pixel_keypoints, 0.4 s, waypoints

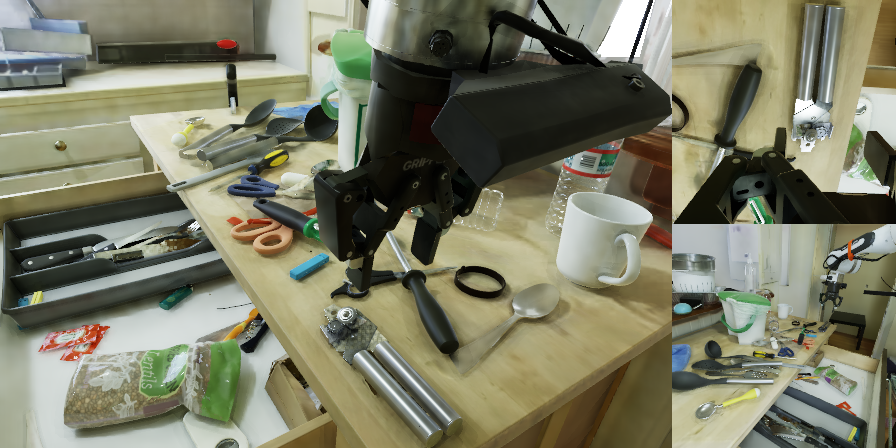R 45 32 359, -8 79 61, -84 27 -46, 62. Camera 313, 5 -88 -47

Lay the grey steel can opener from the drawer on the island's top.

R595361504603549498518595491
